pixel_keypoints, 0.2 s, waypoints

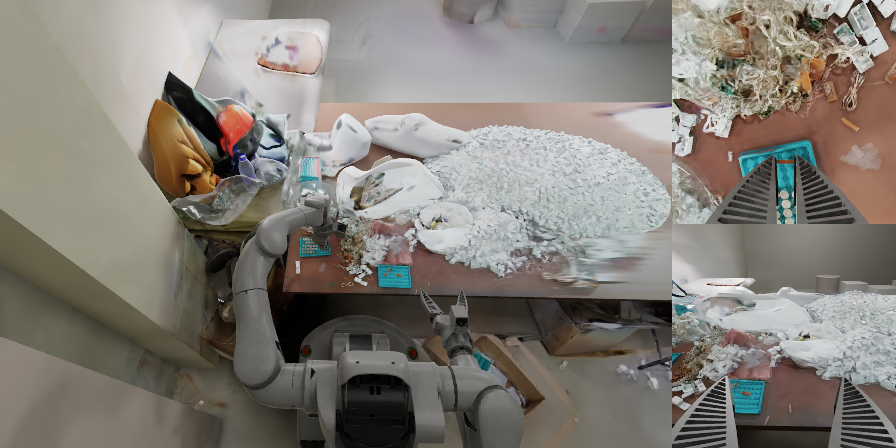R 350 227 1164, 3 -54 84, 100 1 -3, 119. L -44 94 1477, 4 46 89, -20 87 -45, 19. Camera 1296, -3 -57 -82

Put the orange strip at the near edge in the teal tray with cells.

R613643500582601500627602500 L489514500489540498492524502
